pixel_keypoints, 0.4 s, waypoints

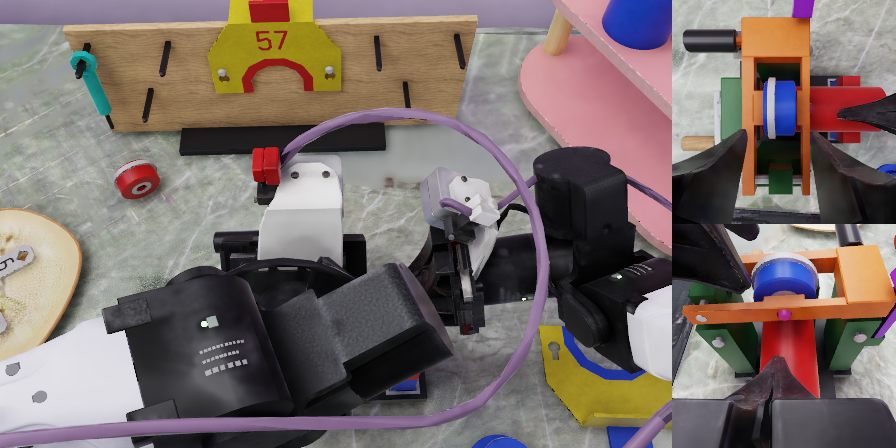R 43 75 601, -98 14 15, -3 -83 56, 0. L -28 69 546, 0 -34 94, 100 -2 -1, 52. Camera 706, -1 -51 -86

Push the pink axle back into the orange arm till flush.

R675596502545632502544604502 L459740494512613494422619494
